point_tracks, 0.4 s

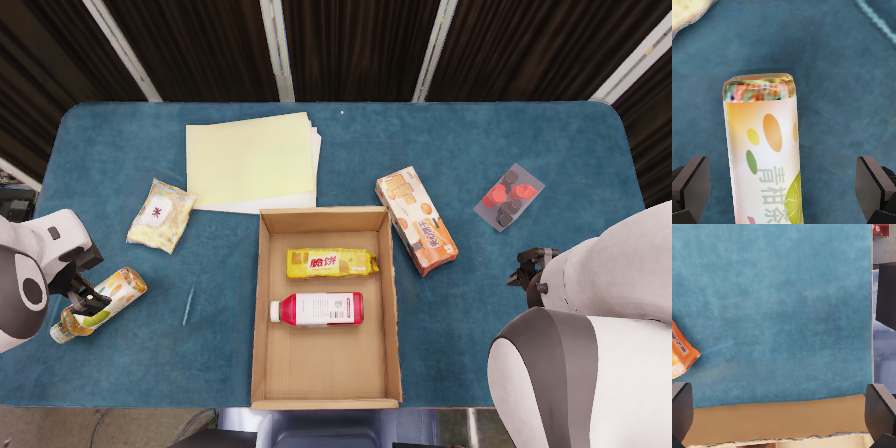R 247 125 558, -1 35 94, -7 93 -35, 85. L -427 105 723, 1 32 95, 60 75 -26, 71. Camera 876, 1 -33 -94
0: (564.7, 300.4, 0.445)
1: (515.0, 278.1, 0.576)
2: (521.5, 356.5, 0.539)
10: (47.3, 269.3, 0.609)
11: (105.2, 304.6, 0.711)
12: (82.0, 263.9, 0.735)

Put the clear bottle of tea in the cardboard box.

10: (38.7, 268.5, 0.610)
11: (97.2, 303.9, 0.712)
12: (73.0, 263.8, 0.735)
